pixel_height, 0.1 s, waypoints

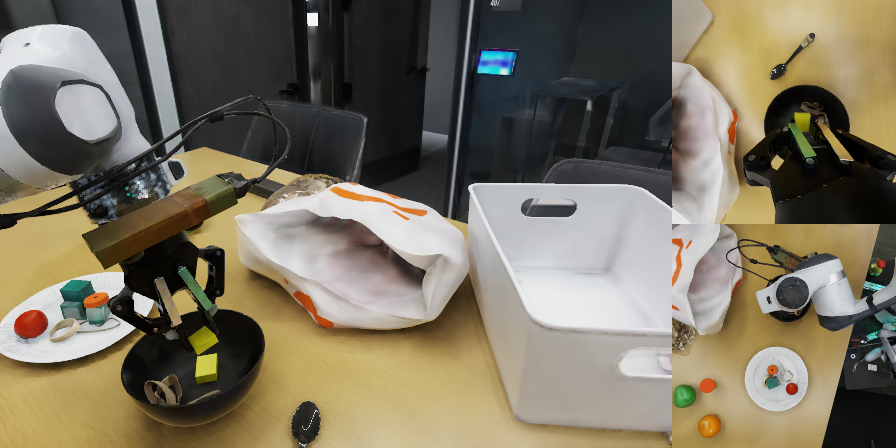R -176 348 401, 27 96 -9, -75 15 -65, 26. Camera 447, -1 45 89, 100 3 0

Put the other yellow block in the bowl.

R212353069504500498474
